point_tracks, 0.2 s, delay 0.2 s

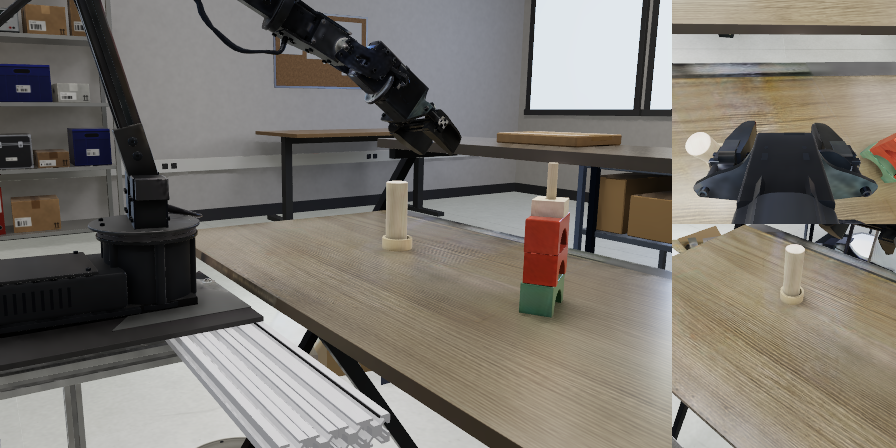R 116 -96 711, 72 56 40, 43 9 -90, 50. Camera 186, 0 -98 -19
0: (362.8, 74.0, 0.663)
1: (418.4, 142.8, 0.743)
2: (453.1, 140.9, 0.680)

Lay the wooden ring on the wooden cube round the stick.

0: (329.3, 114.5, 0.702)
1: (383.3, 153.1, 0.800)
2: (420.1, 154.9, 0.743)
